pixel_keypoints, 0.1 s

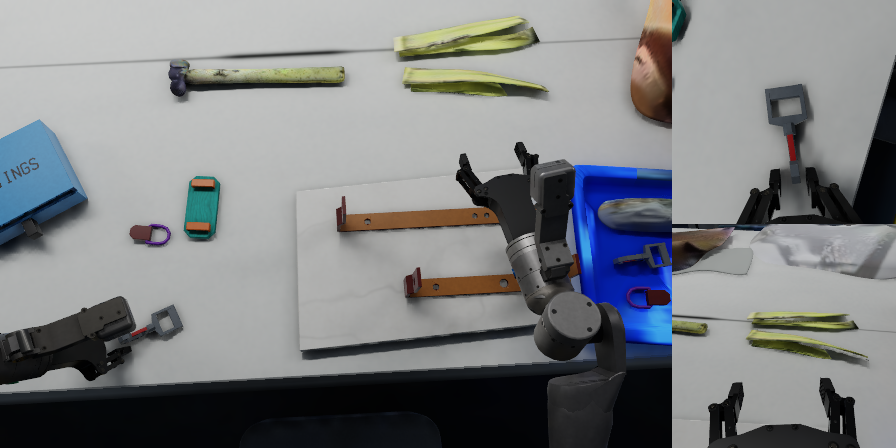R 216 -93 789, -18 -84 52, 98 -20 3, 72. L -311 168 820, 37 8 93, 39 89 -24, 25. Camera 850, 0 -28 -96

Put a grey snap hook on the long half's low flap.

L218687506289683508285664502
